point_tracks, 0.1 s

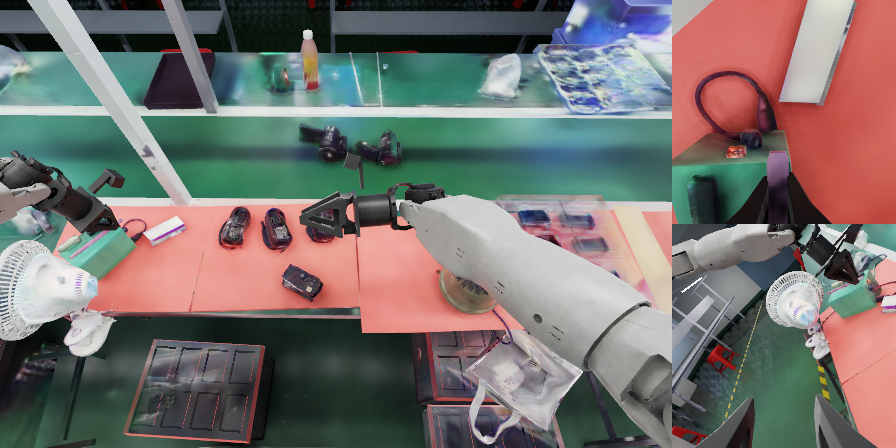R -51 -13 594, -100 9 3, 1 -22 98, 33. L -525 3 783, 15 40 90, 78 51 -35, 10. Camera 766, 0 -53 -85
0: (374.6, 210.5, 0.591)
1: (305.9, 219.6, 0.569)
2: (308.6, 213.7, 0.620)
10: (67.2, 201.9, 0.674)
11: (115.7, 228.6, 0.777)
12: (108.8, 222.1, 0.788)

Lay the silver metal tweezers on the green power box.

0: (374.7, 210.5, 0.591)
1: (306.0, 219.6, 0.568)
2: (308.7, 213.6, 0.620)
10: (66.8, 198.9, 0.677)
11: (114.1, 223.3, 0.784)
12: (109.3, 218.9, 0.790)
